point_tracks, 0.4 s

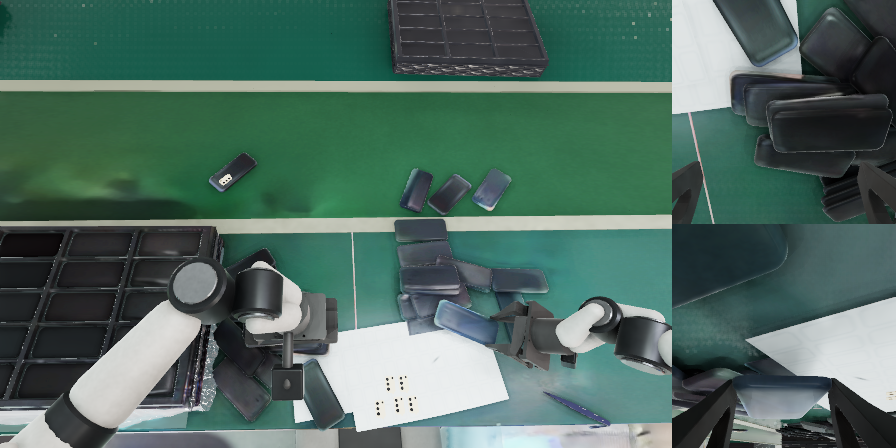R 303 208 694, -51 20 84, -34 85 -41, 53. L -67 174 600, -2 47 88, -100 1 -2, 89. Camera 754, 2 -45 -89
0: (558.8, 336.3, 0.594)
1: (497.5, 314.5, 0.709)
2: (491.5, 351.6, 0.679)
10: (288.3, 310.3, 0.494)
11: (262.2, 330.0, 0.598)
12: (328.6, 328.7, 0.601)

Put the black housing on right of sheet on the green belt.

0: (559.3, 337.6, 0.592)
1: (496.7, 319.6, 0.704)
2: (492.2, 351.3, 0.678)
10: (288.3, 310.3, 0.494)
11: (262.3, 330.0, 0.598)
12: (328.6, 328.7, 0.601)
